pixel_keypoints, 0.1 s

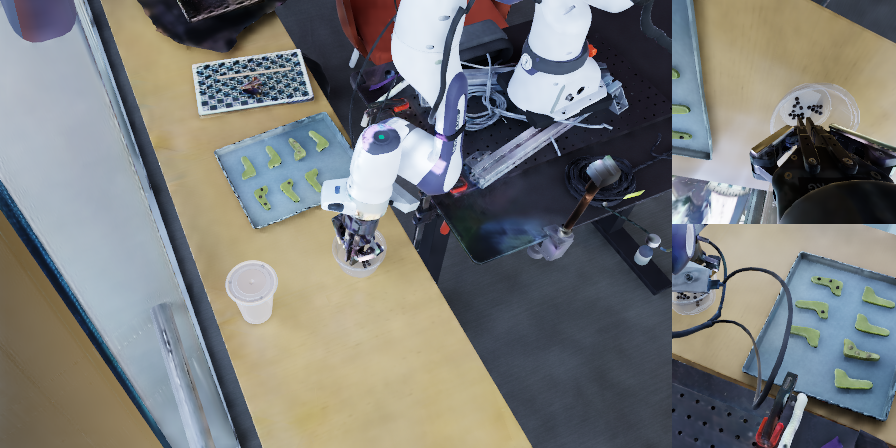R 34 72 1440, -12 66 74, 68 60 -43, 10. Camera 1241, 0 -58 -82

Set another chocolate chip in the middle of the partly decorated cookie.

R524498503510545503522561502
